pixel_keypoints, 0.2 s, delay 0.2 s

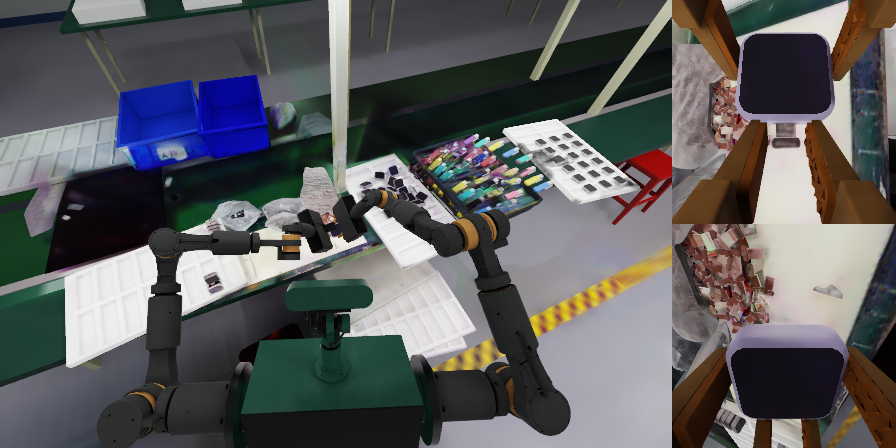R 5 20 1114, -38 35 86, 38 90 -20, 47. L -33 32 1094, 33 7 94, 38 90 -20, 17. Camera 1001, 0 -62 -79

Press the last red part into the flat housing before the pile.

R520489519498499504504518506 L475512496490523497487504496
